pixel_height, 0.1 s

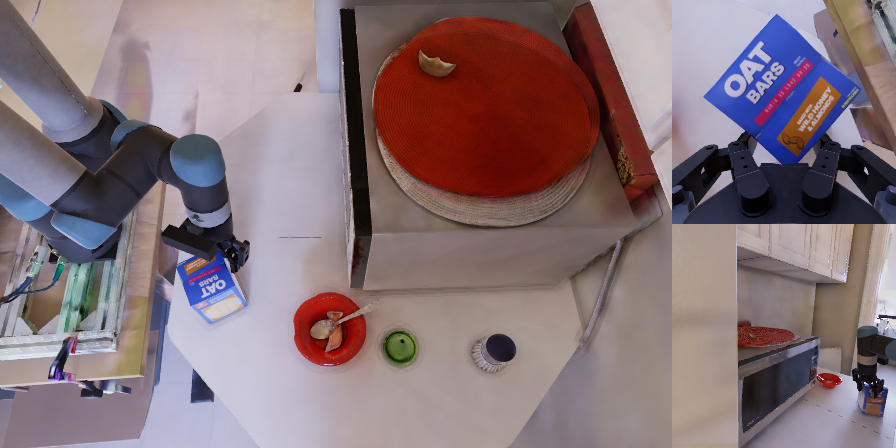R -232 820 323, -9 97 -21, -93 0 37, 61. Camera 925, 1 90 44, 100 -1 0

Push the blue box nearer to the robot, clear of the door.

R218259115500499500499
